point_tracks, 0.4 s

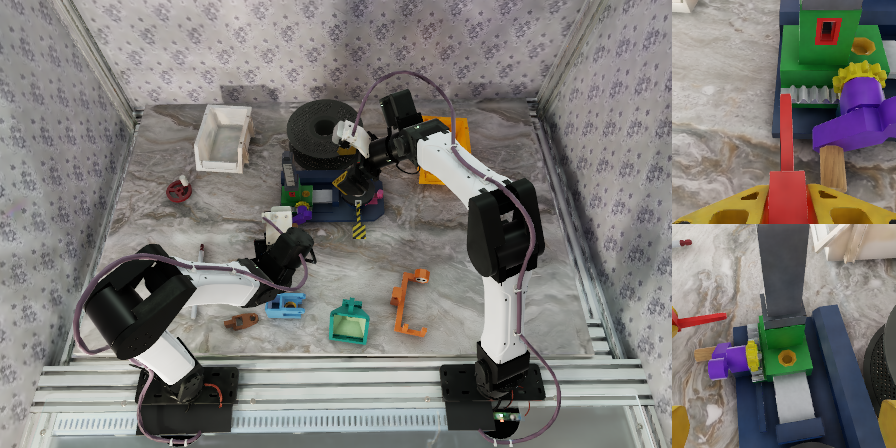R 11 -125 969, -79 20 58, 14 -87 48, 80. L -123 20 1009, -6 -47 88, 100 -5 4, 11. Camera 947, -1 -49 -87
0: (388.0, 151.0, 0.900)
1: (337.7, 185.9, 0.945)
2: (343.8, 148.9, 0.993)
10: (279.0, 261.9, 0.903)
11: (288.7, 232.6, 1.010)
12: (274.9, 233.3, 1.008)

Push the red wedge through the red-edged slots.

0: (388.0, 150.9, 0.900)
1: (337.8, 185.9, 0.945)
2: (343.8, 149.0, 0.993)
10: (285.9, 252.5, 0.905)
11: (296.1, 222.9, 1.009)
12: (287.3, 222.9, 1.009)
